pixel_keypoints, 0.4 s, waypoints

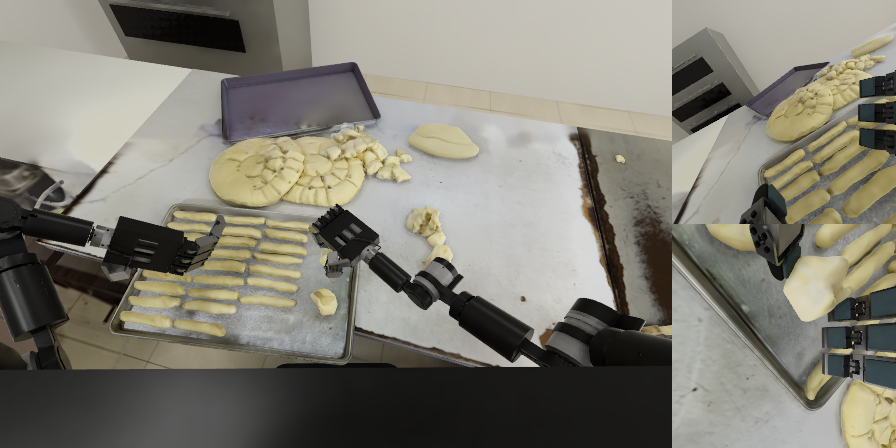R -14 100 915, 5 60 80, 6 80 -60, 53, tips -110 -59 136, -119 -123 131, -90 -138 131, -67 -158 128. L -417 17 791, -31 -56 77, 95 -24 21, 114, tips -111 41 144, -161 174 130, -136 197 129, -109 215 122. Base. Camera 896, 0 -56 -83

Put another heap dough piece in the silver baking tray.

R493525525496545519497573525t500501500i500500499r500499500 Lt500500500i500500500r500500500 B500500500
